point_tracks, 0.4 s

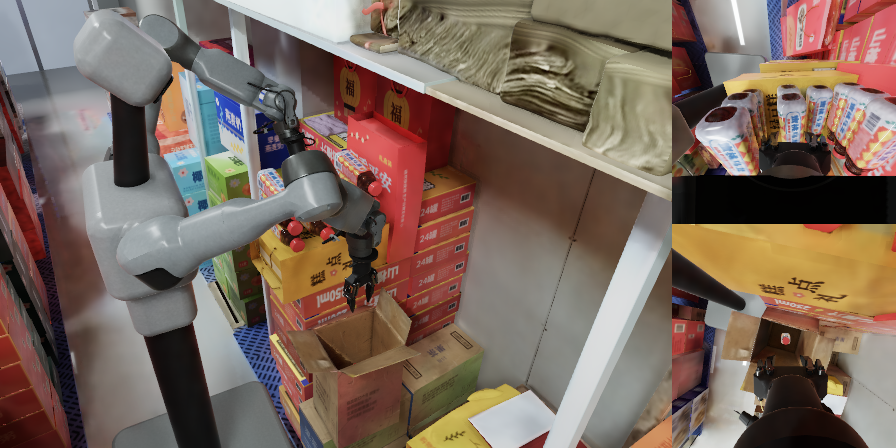R 68 225 1377, 0 83 56, 74 -38 56, 62. L -72 -77 1444, 27 93 24, 86 -35 38, 65. Camera 1428, 0 -83 -55
0: (361.4, 271.1, 1.310)
1: (349.8, 311.4, 1.354)
2: (370.5, 297.6, 1.400)
10: (299.4, 158.5, 1.416)
11: (324.0, 193.1, 1.460)
12: (298.4, 202.7, 1.428)

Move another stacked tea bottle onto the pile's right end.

10: (298.3, 152.7, 1.405)
11: (322.8, 188.0, 1.450)
12: (296.9, 197.3, 1.417)
